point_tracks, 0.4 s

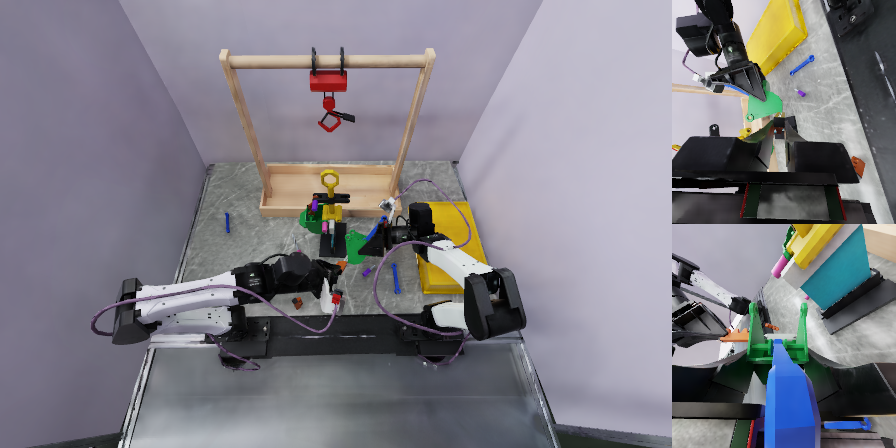R 89 73 890, -97 3 26, 25 -19 95, 70. L 2 135 790, 84 5 54, -21 95 24, 17. Camera 968, 0 -53 -85
0: (403.0, 246.6, 0.859)
1: (361.8, 250.9, 0.847)
2: (366.2, 243.4, 0.933)
10: (297.7, 273.7, 0.725)
11: (335.2, 277.6, 0.794)
12: (338.0, 265.8, 0.785)

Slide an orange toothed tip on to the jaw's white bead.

0: (403.0, 246.6, 0.859)
1: (362.9, 249.1, 0.866)
2: (365.3, 245.0, 0.913)
10: (298.4, 272.5, 0.738)
11: (336.1, 273.4, 0.805)
12: (337.6, 267.0, 0.800)
